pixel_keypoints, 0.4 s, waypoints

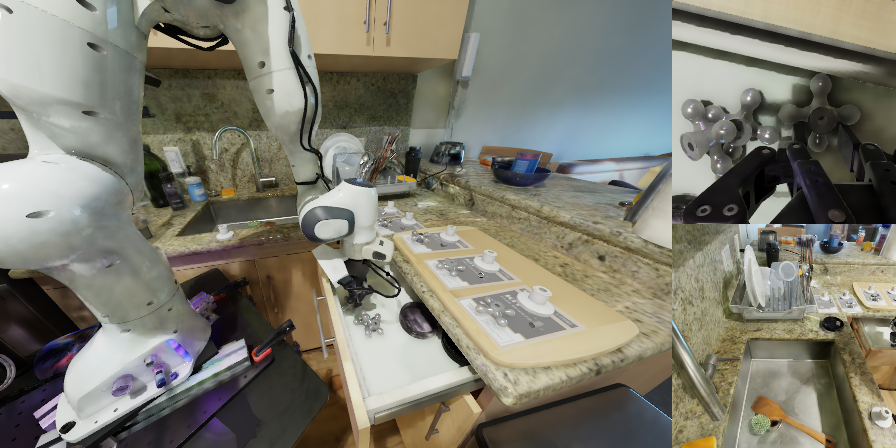R 56 217 585, 1 89 45, -42 -40 81, 30. Camera 534, -2 -89 -46

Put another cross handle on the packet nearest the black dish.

R522565510523616531520609489
